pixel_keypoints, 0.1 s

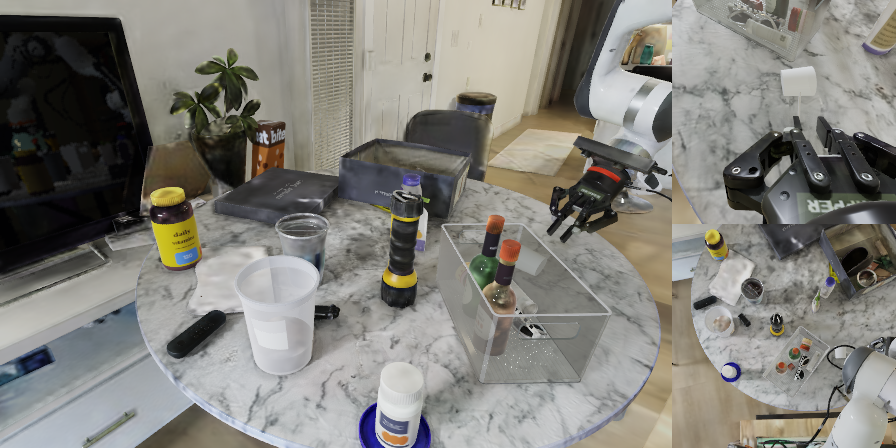R 467 19 810, -64 77 4, -52 -47 71, 26. Camera 444, 0 -89 -45

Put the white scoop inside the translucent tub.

R761453504733526506715513502
